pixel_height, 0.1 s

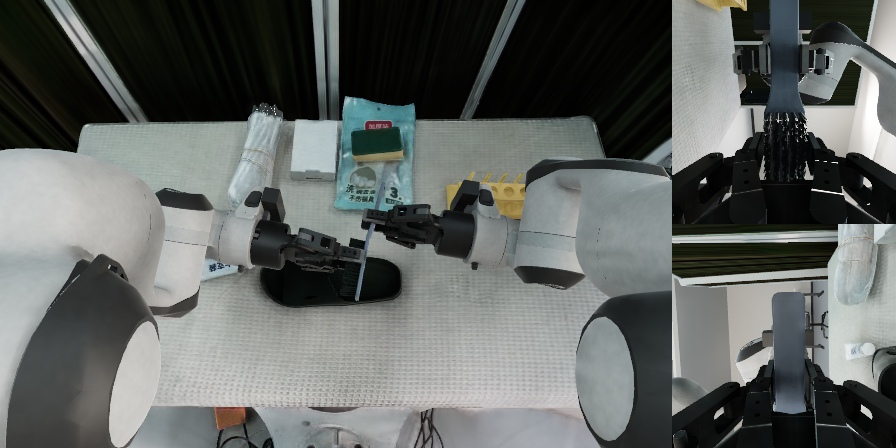R 66 666 293, -98 0 18, 0 100 -1, 24. L 28 665 225, 98 0 -19, 0 -100 0, 36. Camera 855, 0 92 40, 100 0 0

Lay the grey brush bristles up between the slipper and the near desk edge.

R374221189500500500482 L352260189500500500465
